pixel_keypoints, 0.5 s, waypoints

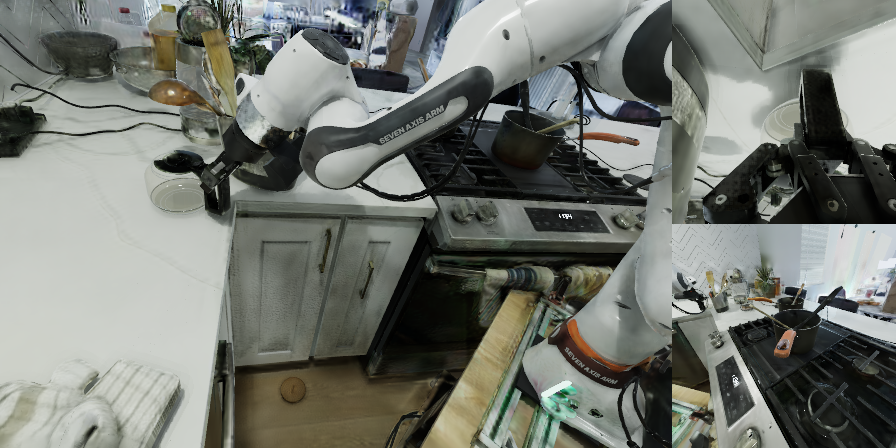R -240 -83 635, -67 45 59, -30 57 -77, 30. Camera 451, 16 -76 -63

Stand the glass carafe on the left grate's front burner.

R449305349411374351405381384
